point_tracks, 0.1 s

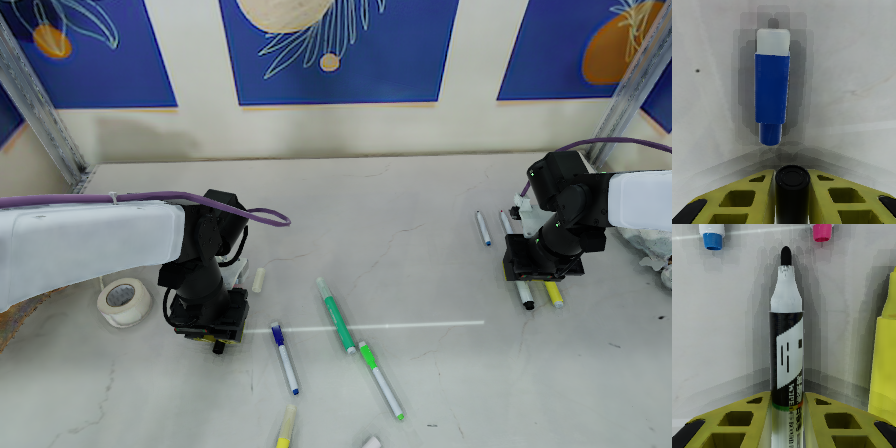R 312 86 664, 0 48 88, 100 2 -1, 15. L -171 170 593, 1 69 72, 100 5 -5, 14. Camera 560, 0 -68 -73
0: (555.2, 244.7, 0.559)
1: (510.3, 274.9, 0.664)
2: (531.0, 275.3, 0.664)
10: (202.9, 291.5, 0.506)
11: (233.8, 337.4, 0.592)
12: (211.7, 336.0, 0.594)

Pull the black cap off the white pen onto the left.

0: (555.6, 244.8, 0.558)
1: (515.3, 276.4, 0.662)
2: (527.2, 276.7, 0.662)
10: (202.9, 291.5, 0.506)
11: (229.3, 337.1, 0.592)
12: (216.3, 336.3, 0.593)
